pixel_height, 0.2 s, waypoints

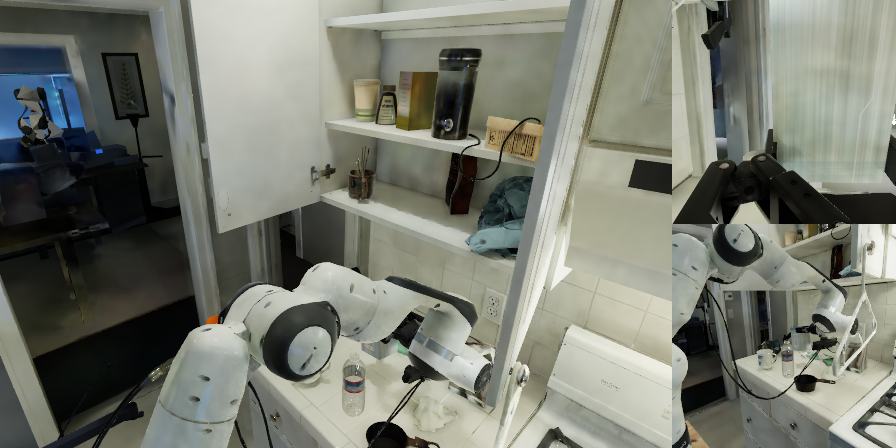R 132 674 906, -52 17 84, -85 -2 -52, 71. Camera 895, 0 39 92, 100 0 0

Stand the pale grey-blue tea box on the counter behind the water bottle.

R383330175501496497460
